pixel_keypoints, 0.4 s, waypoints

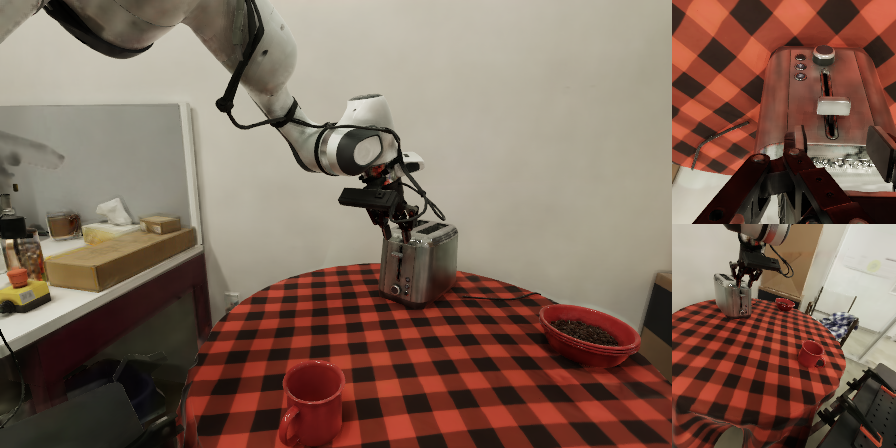R 152 33 821, 27 83 49, -75 -14 65, 48. Camera 424, 0 -97 -25

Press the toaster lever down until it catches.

R553467513570533514549526508
